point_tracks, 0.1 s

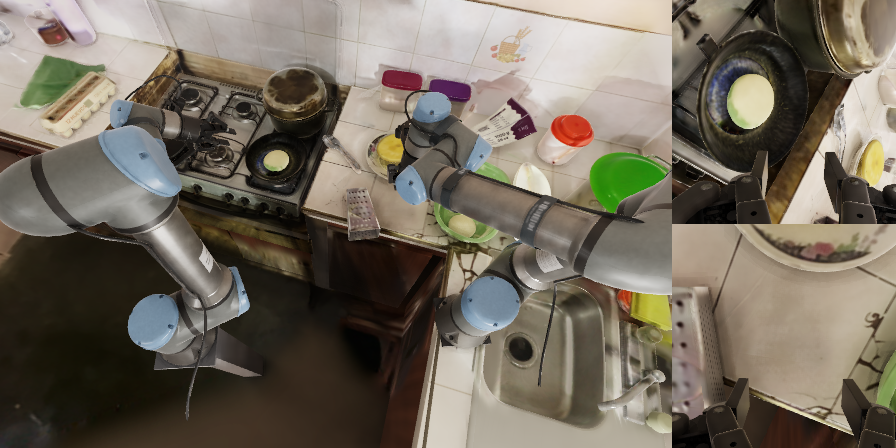R 211 -115 1031, 0 46 89, 99 -10 6, 64. L -339 -276 1099, 65 -1 76, 59 -63 -51, 41. Camera 1160, 1 -46 -89
0: (415.4, 160.2, 0.924)
1: (393.1, 186.7, 1.028)
2: (420.8, 184.0, 1.033)
10: (192.6, 129.7, 1.008)
11: (233.3, 129.7, 1.083)
12: (225.0, 144.3, 1.115)

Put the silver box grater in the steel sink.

0: (385.8, 160.6, 0.926)
1: (366.6, 187.0, 1.030)
2: (394.3, 184.3, 1.035)
10: (192.7, 129.7, 1.008)
11: (233.4, 129.8, 1.084)
12: (225.1, 144.3, 1.115)
